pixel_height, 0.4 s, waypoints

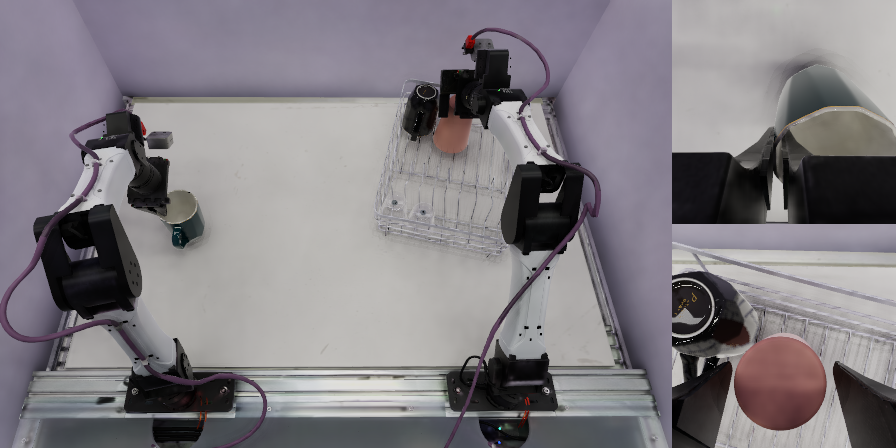R 293 827 777, -4 63 78, 100 2 4, 83. L -365 867 522, -1 95 31, 100 1 1, 5. Camera 968, 0 87 49, 100 -1 0

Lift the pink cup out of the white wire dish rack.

R460108136499500499499 L163209099500501500495
